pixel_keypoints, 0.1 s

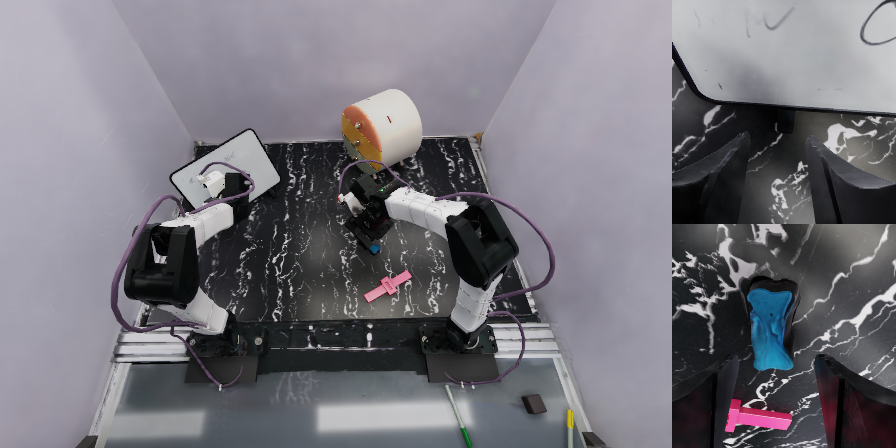R 109 47 901, -16 35 92, 70 -62 35, 55. L -336 -33 923, -56 -13 82, 69 -62 37, 42. Camera 851, 0 -51 -86

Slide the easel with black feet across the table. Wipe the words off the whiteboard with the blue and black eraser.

R546508520528536519541516515 L406499523405488525392502530
